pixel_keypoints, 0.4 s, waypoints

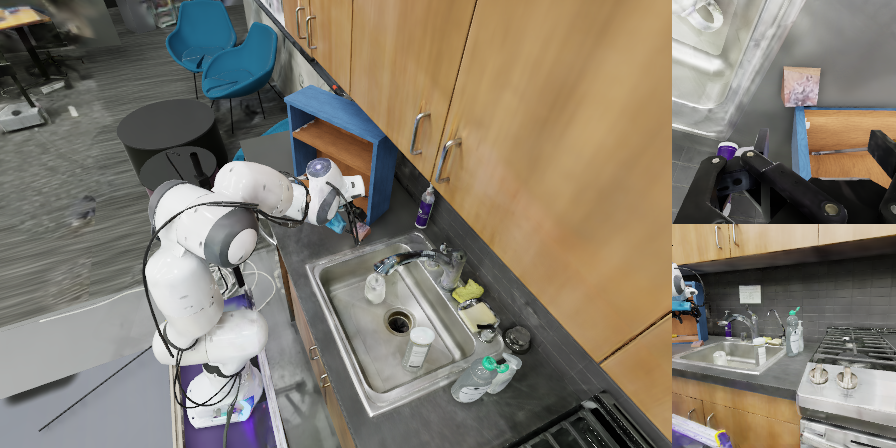R 54 -34 1236, 29 35 89, -77 -47 43, 85. Camera 1160, 0 -68 -73

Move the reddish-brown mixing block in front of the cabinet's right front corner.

R506464501528497497503475502
